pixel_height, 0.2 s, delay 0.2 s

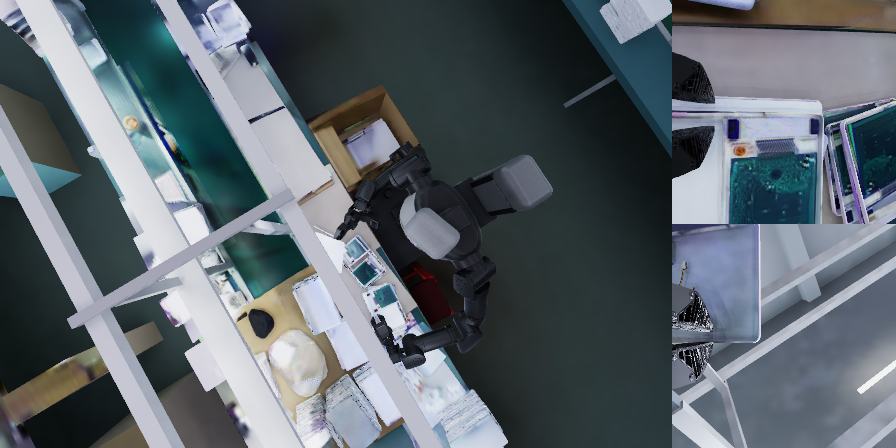R -2 1210 12, -55 -55 -63, 4 -76 64, 8. L 217 1467 -416, -18 90 40, 91 -1 42, 20. Camera 1529, 0 100 6, 100 0 0

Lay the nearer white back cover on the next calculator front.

R336238320500500500492 L374311120502491524511
